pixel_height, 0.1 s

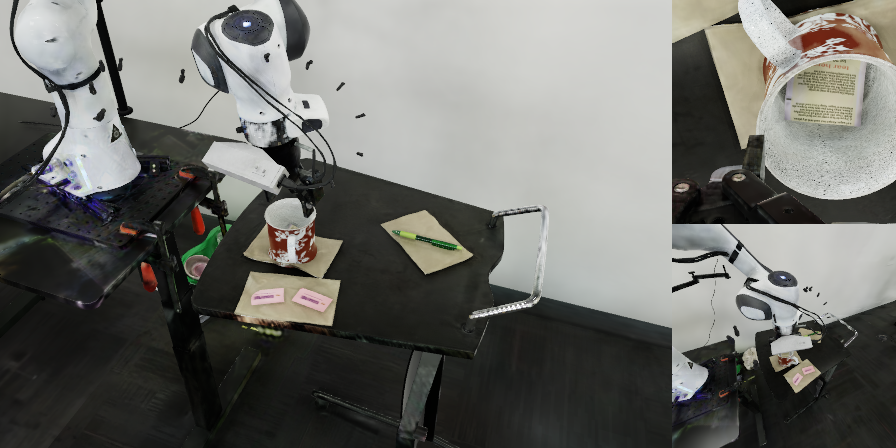R -81 590 787, 10 98 16, -84 0 55, 77. Camera 705, 0 63 78, 100 0 0

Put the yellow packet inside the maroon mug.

R290181165486501510511
